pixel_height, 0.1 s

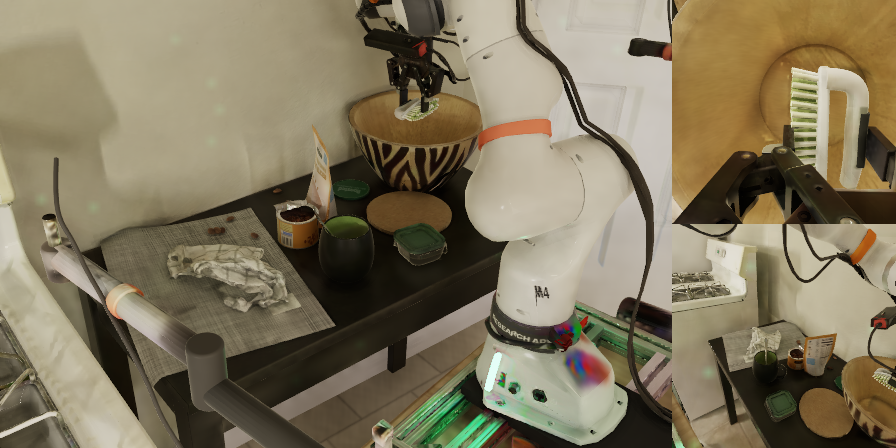R 170 683 1602, 2 100 -4, -73 4 68, 55. Camera 871, 0 53 85, 100 0 0

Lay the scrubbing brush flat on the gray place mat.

R417099204497501495475
